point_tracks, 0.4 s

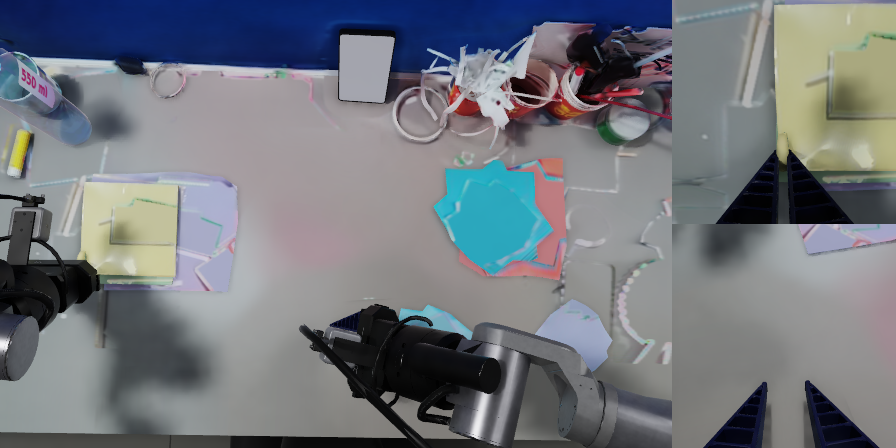R -5 170 799, -67 0 74, 20 -96 18, 35. L -389 60 817, -3 -25 97, 100 1 3, 10. Camera 852, 3 -9 -100
0: (392.7, 353.0, 0.709)
1: (328.6, 357.2, 0.794)
2: (336.2, 320.0, 0.804)
10: (40.1, 293.6, 0.701)
11: (89.6, 263.8, 0.817)
12: (69.8, 263.7, 0.816)

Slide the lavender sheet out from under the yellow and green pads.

0: (314.0, 313.2, 0.719)
1: (258.0, 328.6, 0.799)
2: (261.8, 291.0, 0.809)
10: (40.1, 293.7, 0.701)
11: (86.4, 263.8, 0.817)
12: (73.0, 263.7, 0.816)
